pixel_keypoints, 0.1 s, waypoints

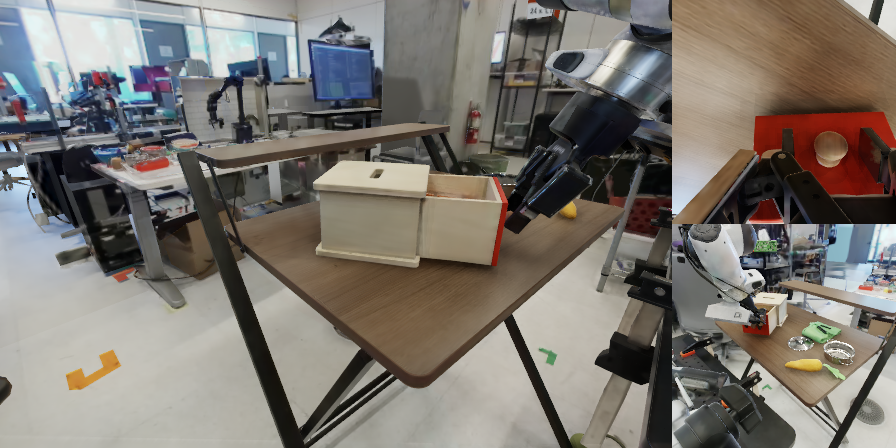R 245 -9 455, -42 77 48, -31 37 -87, 52. Camera 229, -3 -92 -38

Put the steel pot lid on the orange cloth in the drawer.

R762361479687466487698493476
